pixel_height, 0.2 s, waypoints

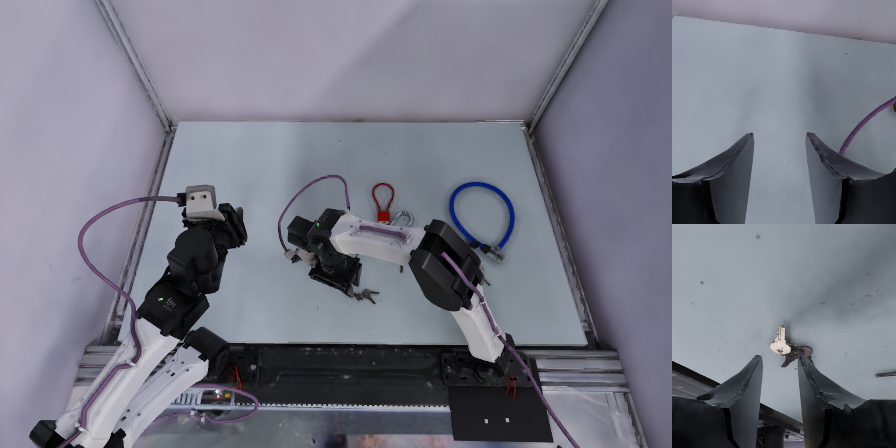R 32 932 369, 8 100 -3, 46 -1 89, 26. L -221 701 443, 0 14 99, 99 -15 2, 37. Camera 966, 0 86 51, 100 0 0

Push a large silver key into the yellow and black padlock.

R349288029501502500501 L228212265
